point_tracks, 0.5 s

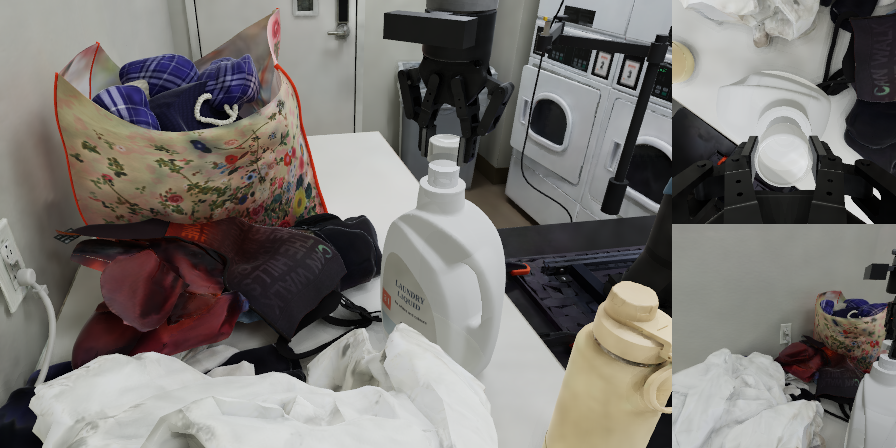R 133 -94 619, 1 87 50, -77 -31 55, 40. Camera 551, 0 -87 -50
0: (457.1, 43.1, 0.560)
1: (468.9, 152.3, 0.603)
2: (424.7, 141.2, 0.636)

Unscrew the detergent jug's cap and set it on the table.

0: (458.5, 33.1, 0.556)
1: (454.0, 140.1, 0.610)
2: (439.2, 136.4, 0.621)
